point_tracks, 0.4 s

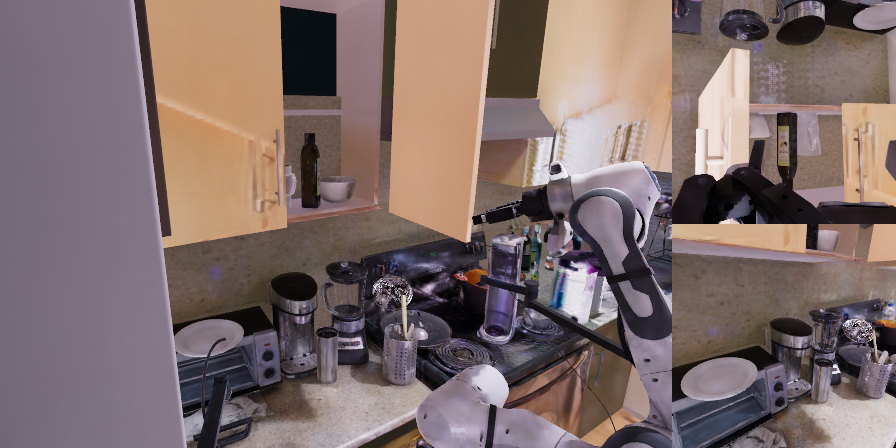R 357 -16 984, -69 20 69, -67 18 -72, 87. Camera 926, 0 -96 -27
0: (530.7, 206.0, 0.900)
1: (489.2, 213.9, 1.022)
2: (471.4, 221.2, 0.945)

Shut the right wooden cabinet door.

0: (557.8, 214.7, 0.998)
1: (509.8, 220.0, 1.107)
2: (505.0, 229.4, 1.017)
